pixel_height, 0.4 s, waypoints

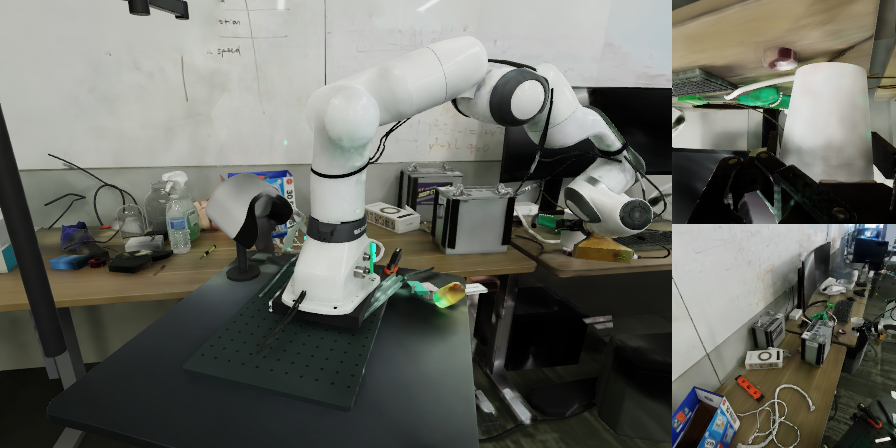R 746 396 1106, 23 41 88, -97 0 25, 80. Camera 525, 0 33 94, 100 0 0

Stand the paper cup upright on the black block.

R566228136500481500501
